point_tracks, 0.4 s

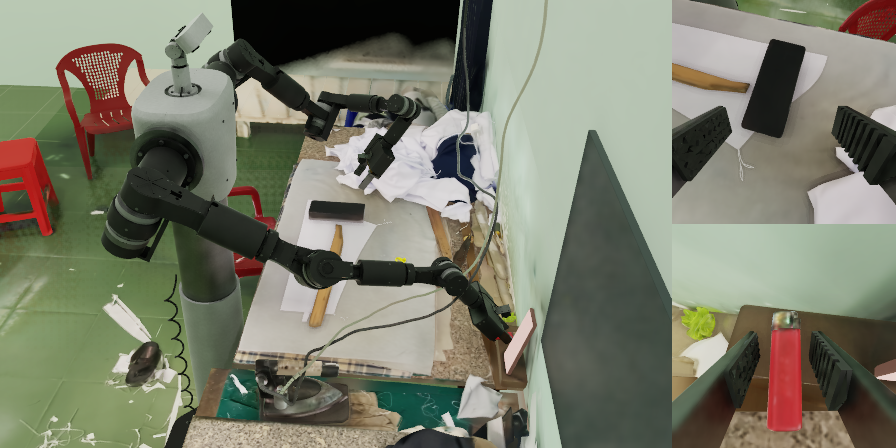R 440 284 1816, 64 62 44, 2 56 -83, 39. L 81 -149 2283, -55 73 40, -14 -56 82, 80. Camera 1297, 0 -83 -56
0: (479.6, 306.6, 1.763)
1: (502.6, 325.1, 1.841)
2: (507.6, 340.9, 1.792)
10: (382.1, 150.4, 2.235)
11: (358.2, 171.0, 2.324)
12: (363.4, 186.5, 2.242)

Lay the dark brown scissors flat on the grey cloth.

0: (468.4, 291.9, 1.747)
1: (492.0, 310.6, 1.826)
2: (497.4, 326.1, 1.777)
10: (382.0, 150.4, 2.235)
11: (358.1, 171.0, 2.324)
12: (363.4, 186.6, 2.242)
